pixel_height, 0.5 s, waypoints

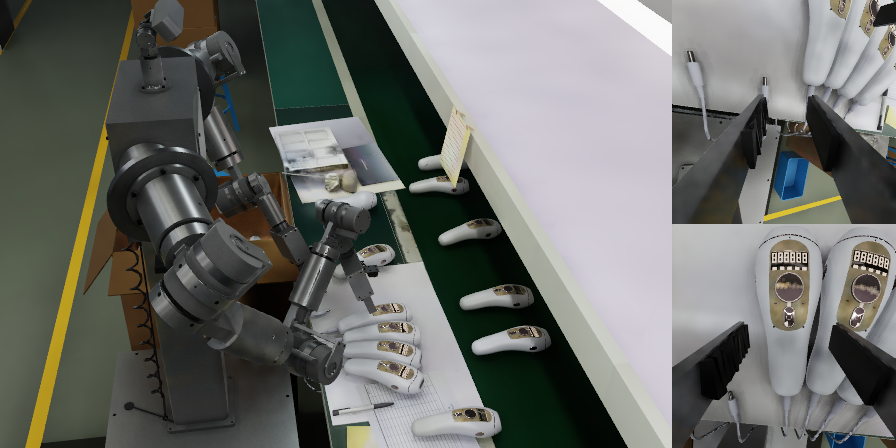R 80 1241 1477, 34 94 7, 23 -1 -97, 60. L -60 1236 1534, 46 83 -31, 29 -47 -83, 29. Camera 1337, 0 56 83, 100 0 0

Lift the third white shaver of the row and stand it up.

R364307069500500500499 L313284101500500500499
